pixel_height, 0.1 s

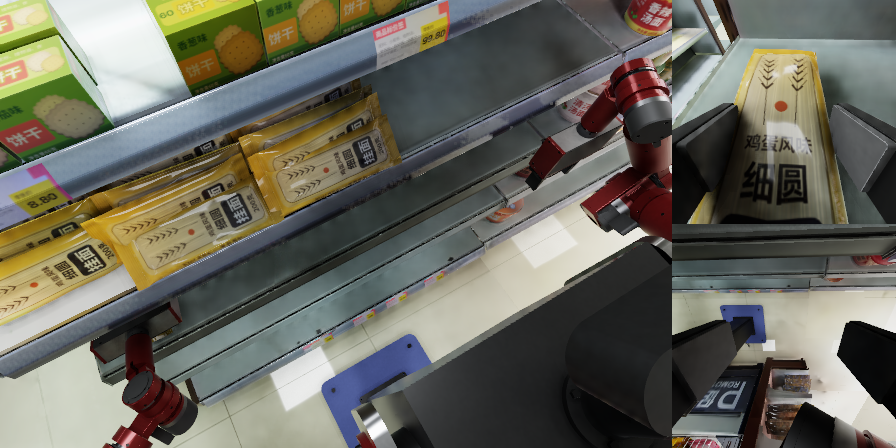R 462 746 464, 0 100 -2, 88 1 47, 78. L -423 826 227, -44 54 72, 86 1 51, 63. Camera 1173, 0 91 42, 100 0 0

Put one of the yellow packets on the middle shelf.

L134292345499503495483
